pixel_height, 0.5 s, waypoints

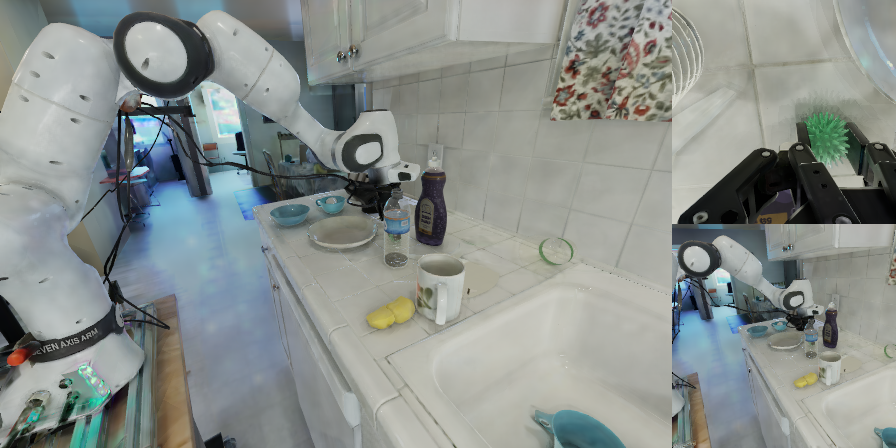R 147 350 737, 16 98 6, -35 0 94, 31. Camera 376, -3 38 92, 100 7 0

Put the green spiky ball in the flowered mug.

R401203128506506490469
